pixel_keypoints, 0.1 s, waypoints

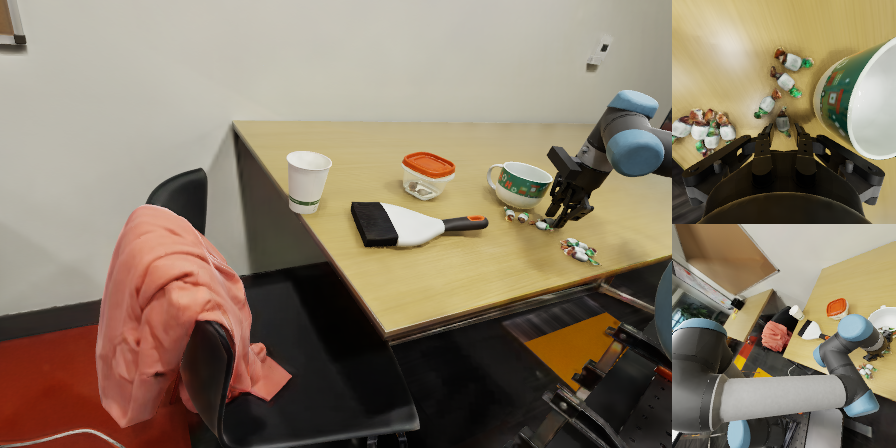R 525 -19 967, -16 73 66, -2 -67 74, 32. Camera 421, 16 -84 -51

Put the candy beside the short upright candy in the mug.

R747429501723502498713478503
